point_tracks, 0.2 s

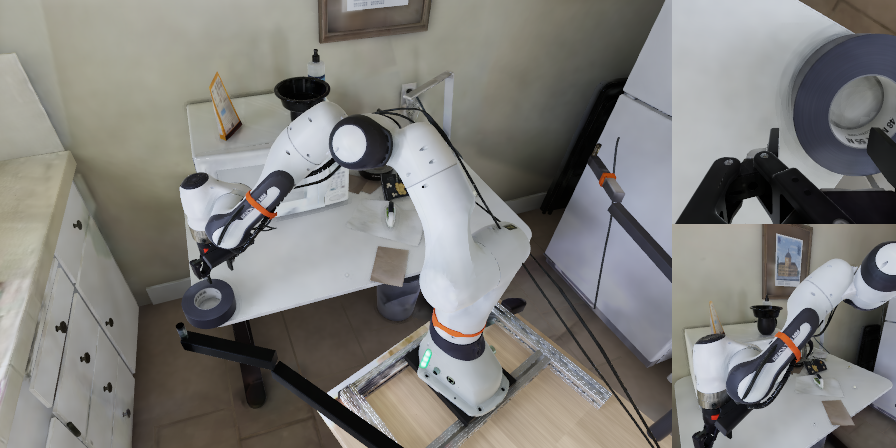R -341 148 1240, 0 73 68, -70 48 -52, 70. Camera 1059, 0 -74 -68
0: (212.4, 245.8, 1.158)
1: (233.1, 266.0, 1.264)
2: (207.1, 282.7, 1.216)

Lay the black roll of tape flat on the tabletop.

0: (213.9, 250.7, 1.175)
1: (234.2, 270.3, 1.280)
2: (208.6, 286.9, 1.233)
